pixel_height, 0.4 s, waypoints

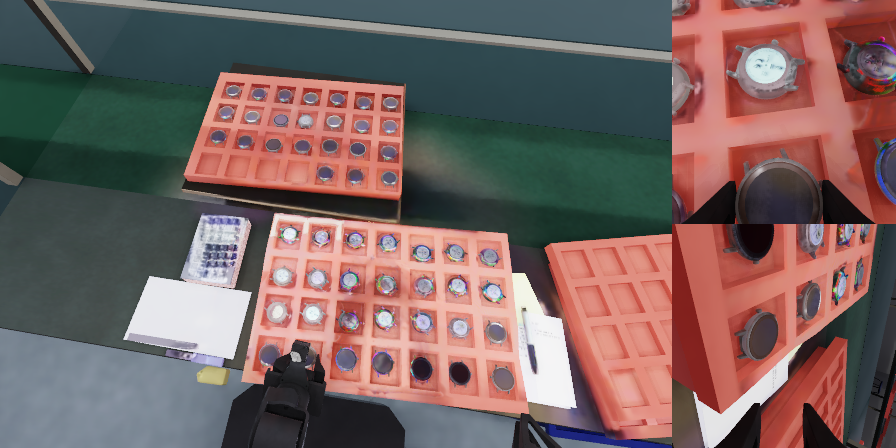R 311 643 -62, 14 57 81, 9 -82 57, 21. L -58 688 44, 15 72 68, 98 1 -22, 42. Camera 795, 0 90 43, 100 0 0

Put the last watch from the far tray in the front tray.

R525425152500500500499 L305357116502501499493
